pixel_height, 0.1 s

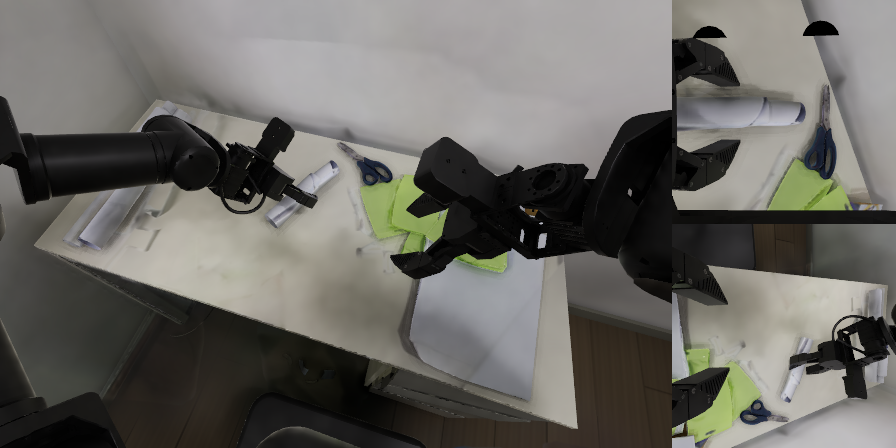R 109 466 245, -42 86 29, 36 -13 92, 79. L -83 668 474, 35 85 39, 74 0 -67, 72. Camera 701, 0 87 50, 100 0 0

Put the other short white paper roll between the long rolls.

R405236235500500500501 L304192024500500500461
